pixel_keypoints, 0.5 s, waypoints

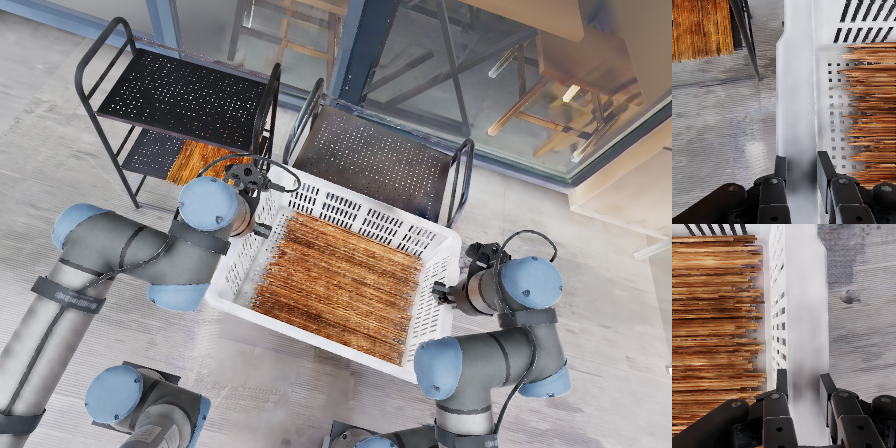R 247 174 831, -13 30 95, 93 36 1, 22. L -197 2 821, -6 10 99, 93 36 2, 22. Camera 1496, 20 -47 -86

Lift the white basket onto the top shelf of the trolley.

R662515490629534491637539491 L424397488436424490427418490
